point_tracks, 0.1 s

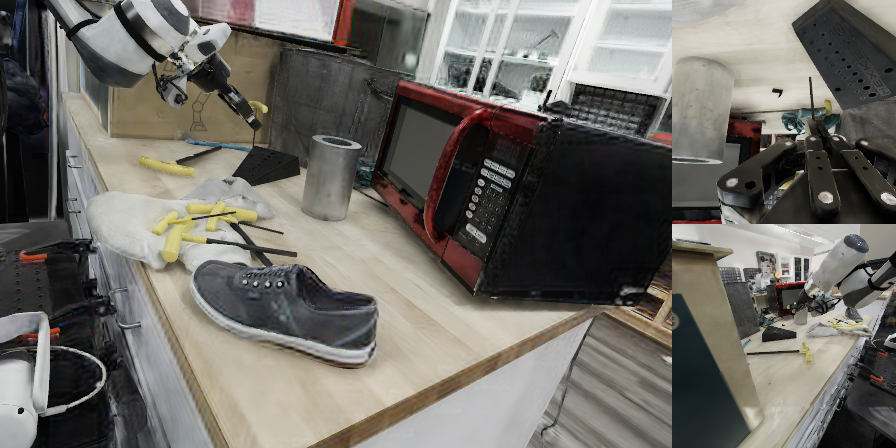R -180 -221 884, 52 59 61, -47 -40 79, 4. Camera 304, 19 -91 -38
0: (216.3, 80.2, 0.811)
1: (256.4, 125.4, 0.875)
2: (252.9, 123.2, 0.894)

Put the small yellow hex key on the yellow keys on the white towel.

0: (212.5, 68.4, 0.767)
1: (244.8, 123.5, 0.833)
2: (240.9, 122.0, 0.848)
